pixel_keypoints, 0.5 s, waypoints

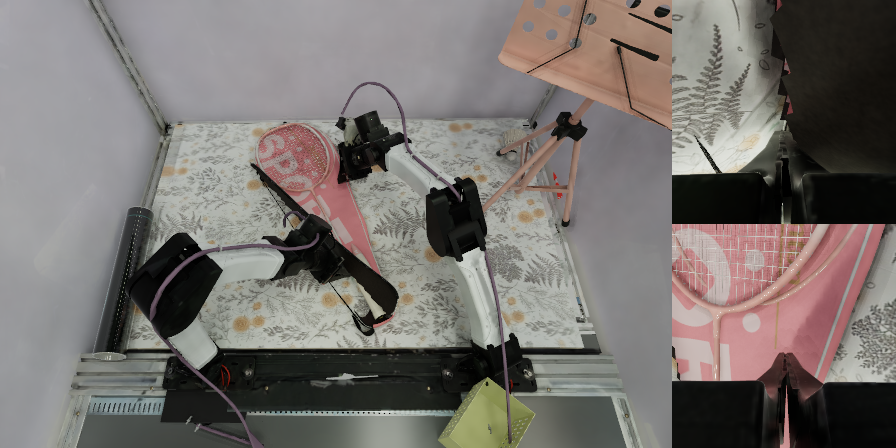R 12 -126 1125, -57 7 82, 79 -25 57, 0. L 24 115 1010, 51 12 85, 65 -71 -28, 0. Camera 955, -3 -51 -86

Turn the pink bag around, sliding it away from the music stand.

R553415493523431496528431496 L483568500513565499506576501
